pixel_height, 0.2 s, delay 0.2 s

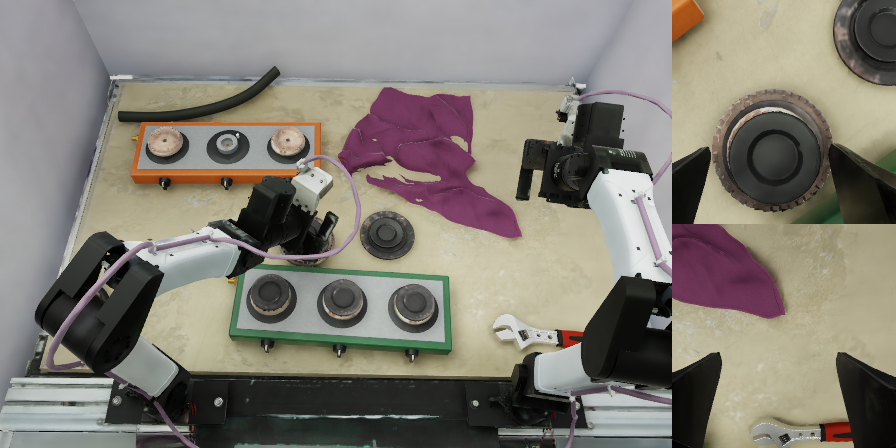R 389 799 510, 8 84 54, 99 0 -16, 87. L -44 891 492, 48 62 62, 79 0 -61, 87. Camera 962, 1 87 49, 100 -1 0

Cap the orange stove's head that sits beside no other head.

R546195163500500500501 L307229069500501501501
